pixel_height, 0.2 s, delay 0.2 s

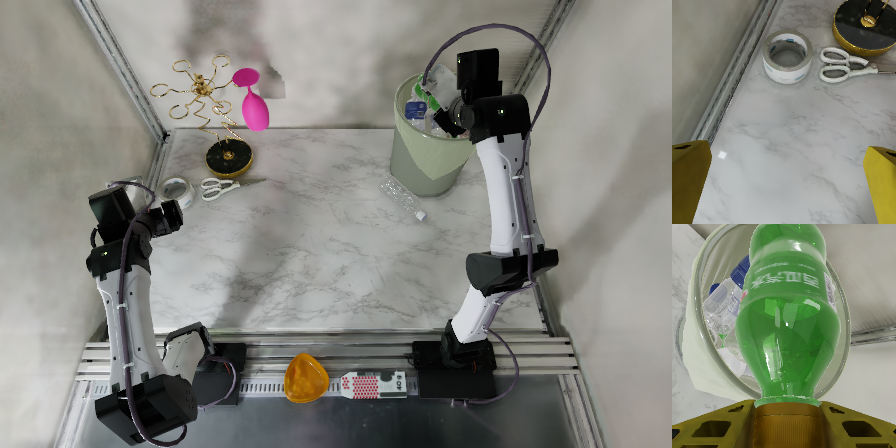R 261 563 609, 11 64 76, 68 -60 41, 28. L -413 713 435, -24 63 74, 95 0 31, 81. Camera 965, 1 87 50, 100 -1 0

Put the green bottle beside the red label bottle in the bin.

R477117390485503479493 L151213251500500500501
